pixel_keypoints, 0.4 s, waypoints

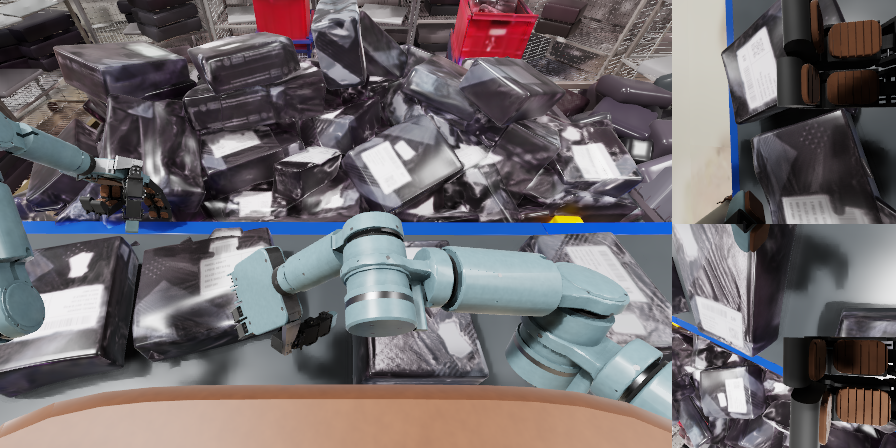R -62 147 554, 63 9 77, 77 0 -63, 145, tips -81 -43 124, -127 -206 89, -101 -217 86, -14 -82 62, 5 -92 53. L -419 1 663, 4 100 -6, -33 7 94, 145, tips -81 47 121, -118 210 87, -92 221 84, -12 83 62, 8 91 53. Base. Head 0 49. Camera 723, 0 -66 -75

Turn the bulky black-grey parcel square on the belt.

R403642497434618495498643499t500500500i500500500m500500500r500500499l500500499 L299416500309504504288496495t500500500i500501499m500499501r500500500l500500500 B500500500
